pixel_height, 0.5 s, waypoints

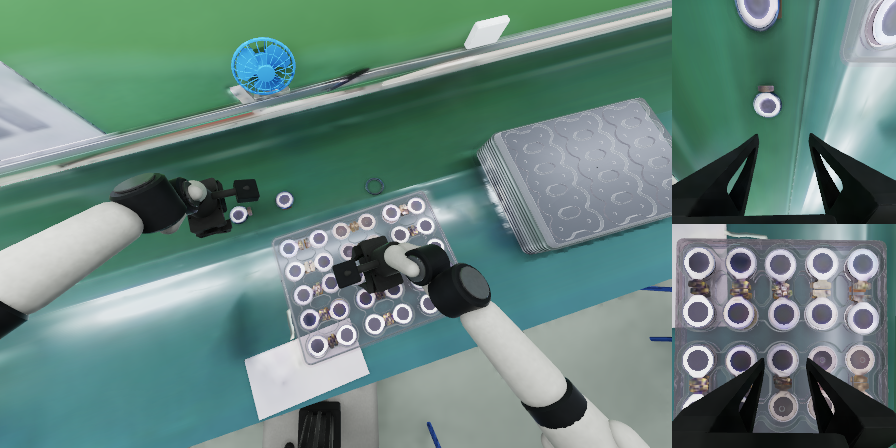R 52 564 41, -44 89 -15, -32 -1 95, 52. L -261 542 162, -1 100 0, 33 0 -95, 61. Camera 589, 0 97 26, 100 0 0

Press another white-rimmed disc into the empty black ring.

R357274017499499501501 L223218047501500500501
